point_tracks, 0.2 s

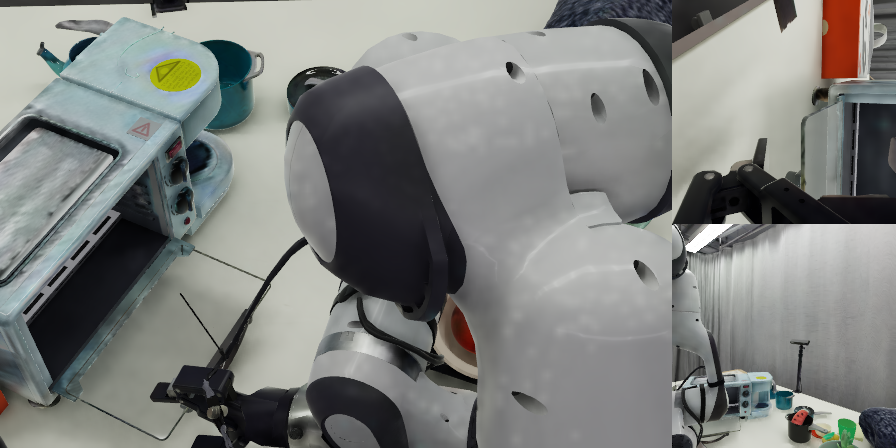R -174 209 988, -87 7 48, -37 -73 -57, 88. Camera 955, 0 -65 -76
0: (268.0, 423.6, 0.930)
1: (197.1, 449.3, 1.018)
2: (149.7, 387.4, 0.957)

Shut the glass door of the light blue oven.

0: (262.7, 421.5, 0.929)
1: (191.7, 447.2, 1.017)
2: (144.2, 385.2, 0.955)
